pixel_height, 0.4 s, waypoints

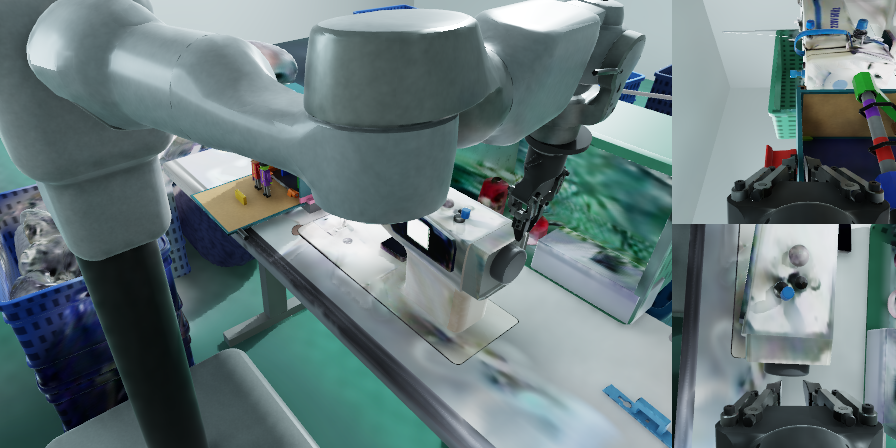R 285 449 619, 7 98 20, 74 -19 65, 25. L -164 466 1145, 99 0 -14, 0 100 0, 11. Camera 711, 0 58 82, 100 0 0

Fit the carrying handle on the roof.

R597306178465518492501 L264108245500500500499
